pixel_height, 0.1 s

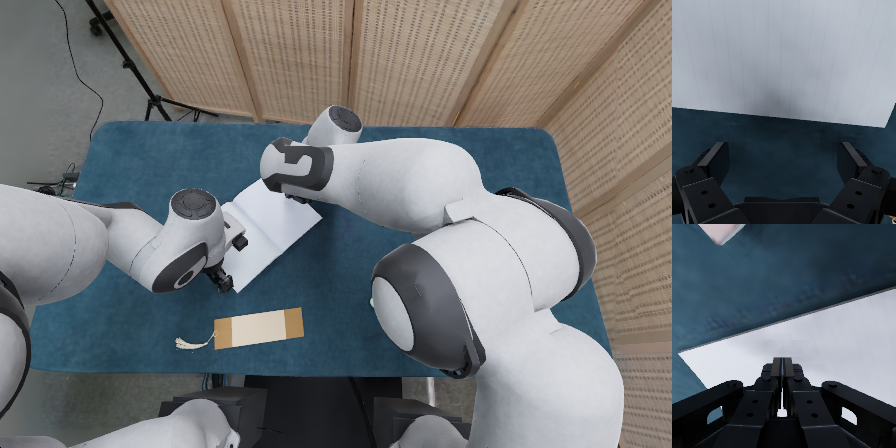R -101 814 425, -40 92 0, 34 15 -93, 1. L -287 834 203, -20 97 -14, 75 6 -66, 77. Camera 858, 2 92 38, 100 -2 0

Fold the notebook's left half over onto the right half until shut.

R288193037500500502499 L210276026500500501500
